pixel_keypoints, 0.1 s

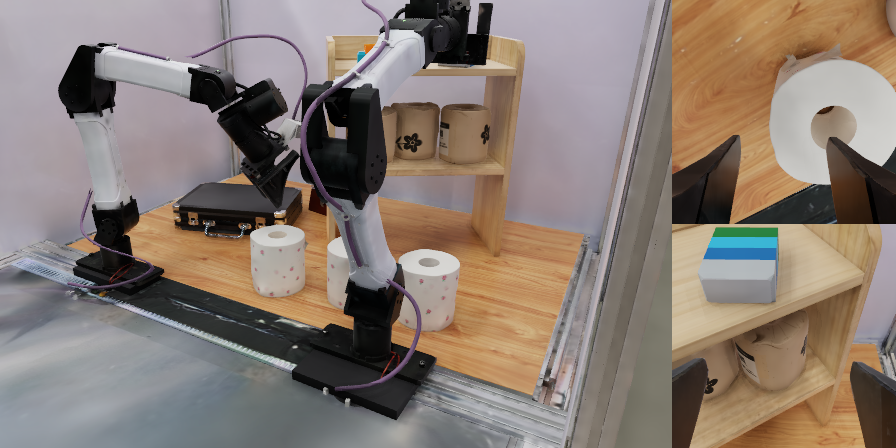R 227 -323 1001, 47 -34 82, 88 18 -43, 88. L -127 -58 1098, 49 64 59, 49 35 -80, 51. Camera 553, 0 -92 -38

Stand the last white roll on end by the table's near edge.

R601251500592241501651245499 L404387496449454494434438499
